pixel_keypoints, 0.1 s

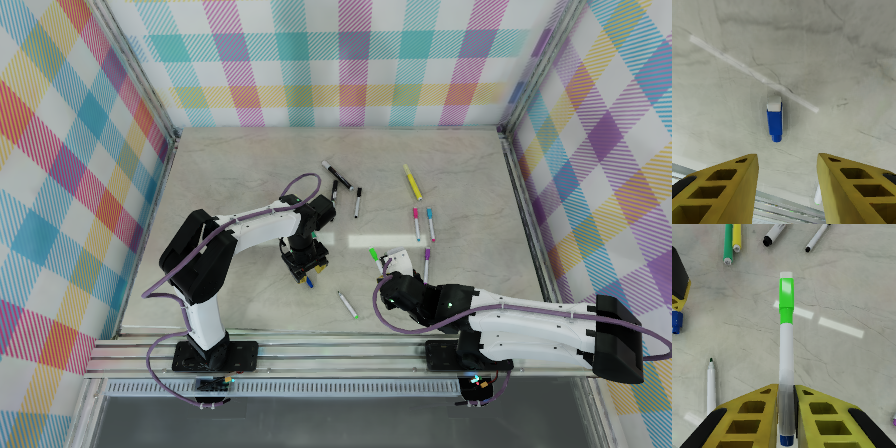R 124 132 896, -31 -22 92, 92 -33 23, 8. L -67 131 967, 10 66 75, 83 -47 30, 36. Camera 952, -1 -50 -87

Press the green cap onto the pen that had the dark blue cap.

R587607518559582521567578517 L464537508483567510462585510
